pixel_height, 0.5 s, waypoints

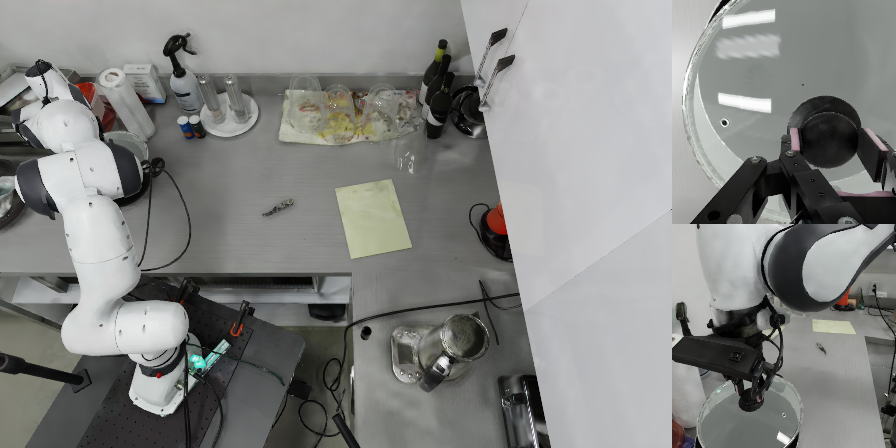R -760 1135 841, 0 100 -1, 1 1 100, 45. Camera 1328, 0 89 45, 100 0 0

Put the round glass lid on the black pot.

R100155169501500501459
